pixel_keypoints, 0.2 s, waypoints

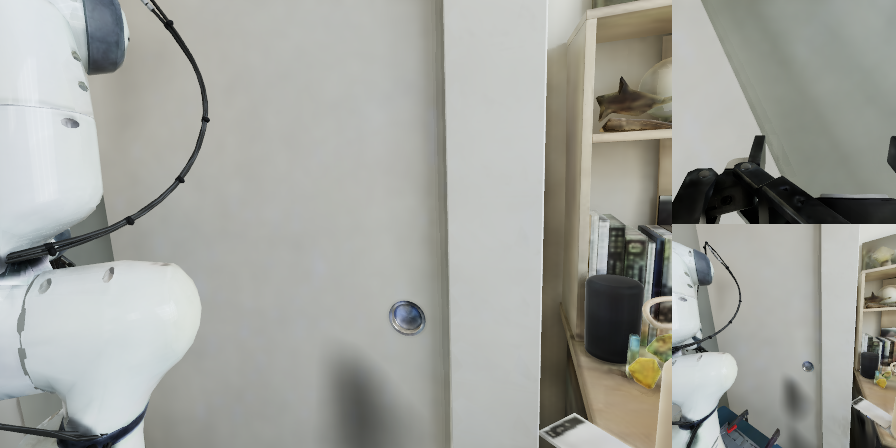R -605 119 922, 3 51 86, -85 -44 28, 89. Camera 481, -7 -98 -17

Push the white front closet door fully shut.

R201541478253592481222558482
